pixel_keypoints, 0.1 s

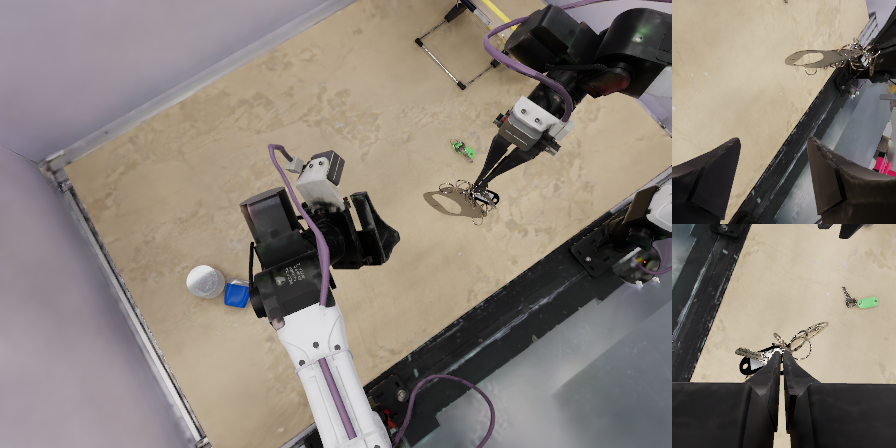R 218 -65 621, -58 76 28, -76 -63 14, 2. L 60 16 632, 60 -39 69, 73 -7 -68, 59. Camera 809, 0 -24 -97

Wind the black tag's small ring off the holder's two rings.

R704338499653444498643433498 L490564502562525516516493492
